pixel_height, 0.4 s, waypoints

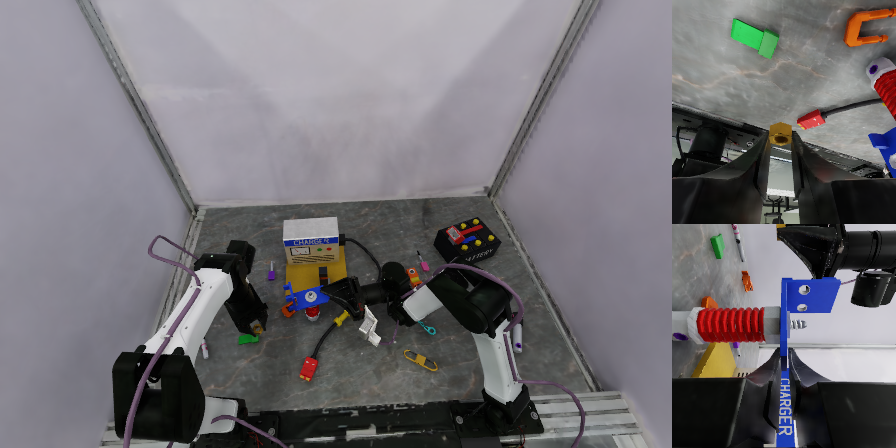R -39 767 417, -97 0 -25, 1 -100 -3, 6. L -211 765 322, 0 100 3, 82 -2 58, 22. Camera 893, -1 76 66, 100 2 0

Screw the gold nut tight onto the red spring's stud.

R326293126500499500494 L278313223505525500478
